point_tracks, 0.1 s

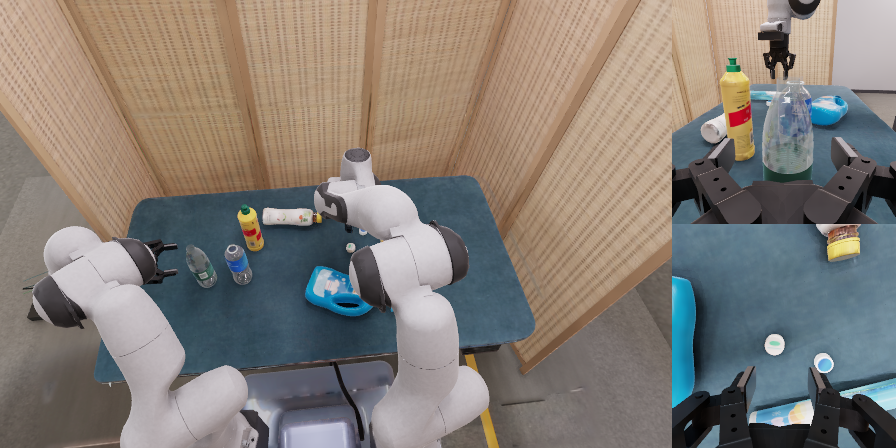R 52 -4 1351, -2 56 83, 21 -81 55, 46. L -501 108 1245, 96 -12 24, 24 79 -56, 85. Camera 1252, 1 -57 -82
0: (353.2, 201.3, 1.252)
1: (349.5, 230.8, 1.333)
2: (353.2, 215.0, 1.369)
10: (133.6, 264.4, 1.215)
11: (175.6, 273.2, 1.215)
12: (175.1, 245.0, 1.274)

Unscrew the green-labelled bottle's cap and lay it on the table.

0: (353.9, 203.3, 1.248)
1: (350.2, 233.2, 1.328)
2: (354.4, 217.5, 1.365)
10: (133.3, 265.2, 1.216)
11: (174.8, 274.5, 1.213)
12: (175.0, 246.1, 1.272)
